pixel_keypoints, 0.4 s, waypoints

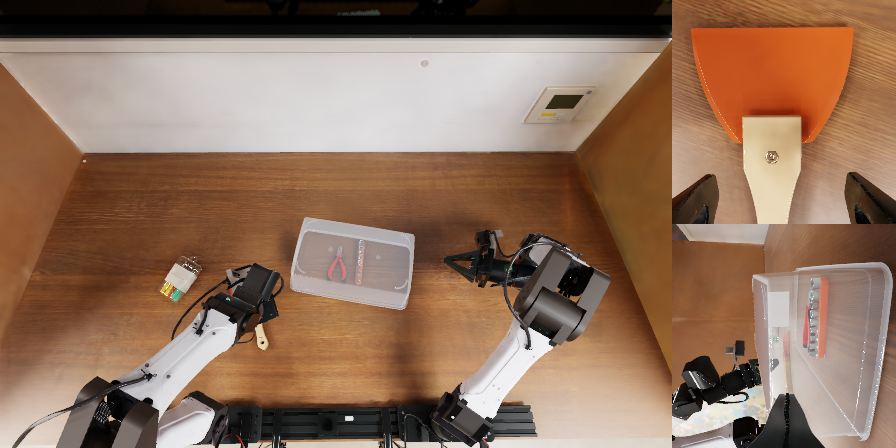R 278 90 853, -93 -18 31, 19 48 85, 0. L -199 204 850, -13 16 98, 94 -30 18, 62. Camera 896, 1 -47 -88

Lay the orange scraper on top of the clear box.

R666572500614553500613557500 L416636539438621534403639533
